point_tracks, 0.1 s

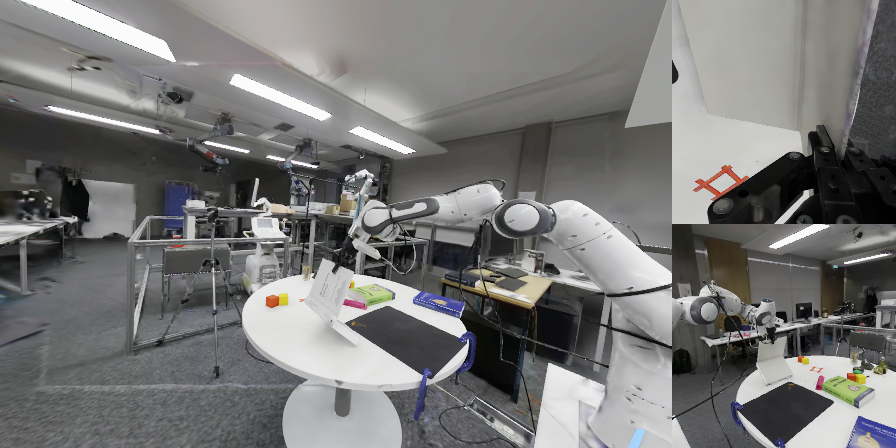R -2 201 922, -52 85 7, -74 -41 -53, 4. Camera 547, 8 -99 -7
0: (350.4, 247.7, 0.913)
1: (337.6, 272.3, 0.929)
2: (333.3, 270.7, 0.916)

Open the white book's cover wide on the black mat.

0: (348.9, 245.3, 0.913)
1: (335.8, 269.6, 0.930)
2: (332.2, 268.2, 0.919)
